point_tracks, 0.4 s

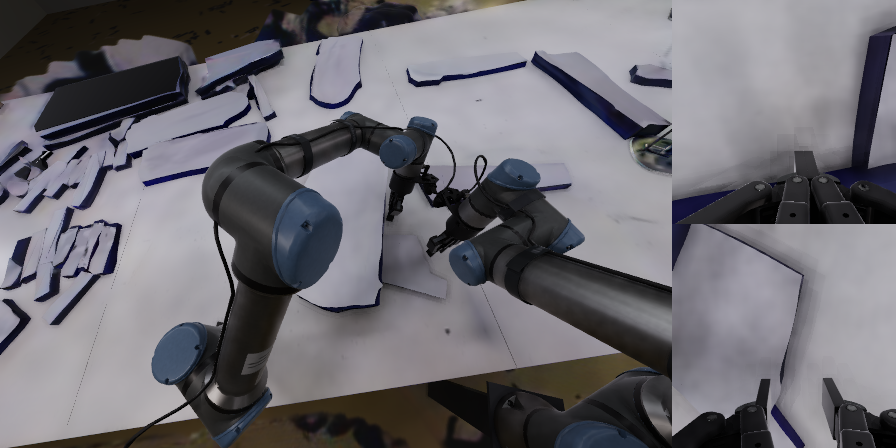R 297 79 706, -18 57 80, 90 -23 36, 37. L 186 -22 816, -13 77 62, -12 61 -78, 0. Camera 747, -10 -48 -87
0: (459.9, 228.2, 0.609)
1: (428.5, 253.2, 0.695)
2: (443.0, 248.0, 0.716)
10: (400.8, 187.3, 0.741)
11: (390.4, 219.3, 0.808)
12: (390.0, 215.8, 0.824)

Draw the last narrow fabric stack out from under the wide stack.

0: (454.1, 233.4, 0.630)
1: (424.4, 257.2, 0.716)
2: (438.6, 252.0, 0.737)
10: (400.6, 187.0, 0.748)
11: (390.1, 220.2, 0.806)
12: (389.6, 217.1, 0.822)
